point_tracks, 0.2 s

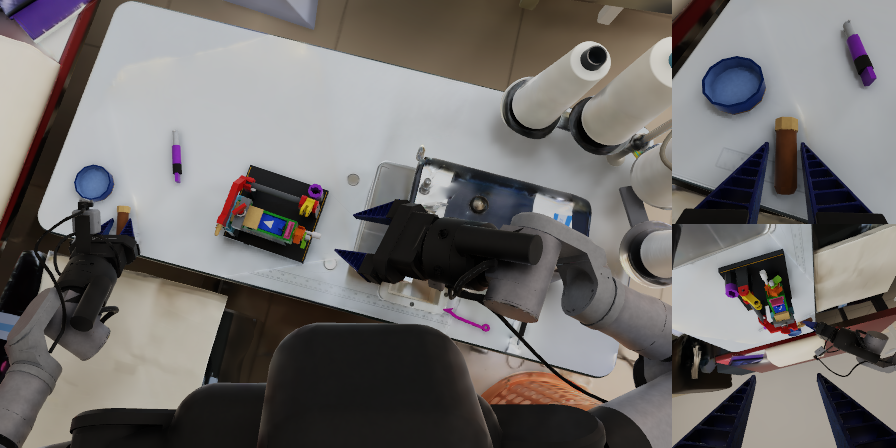R 22 17 886, -68 -9 73, -45 83 -33, 63. L -431 -4 1158, 1 -62 78, 100 1 0, 34. Camera 1159, 0 -18 -98
0: (411.7, 243.6, 0.799)
1: (362.5, 212.7, 0.900)
2: (338.5, 257.8, 0.873)
10: (100.3, 262.5, 1.064)
11: (133.8, 222.3, 1.158)
12: (106.7, 221.9, 1.158)

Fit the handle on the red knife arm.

0: (411.7, 243.6, 0.799)
1: (362.7, 212.5, 0.900)
2: (338.4, 258.1, 0.873)
10: (101.6, 261.7, 1.068)
11: (134.1, 221.6, 1.162)
12: (108.9, 221.2, 1.162)
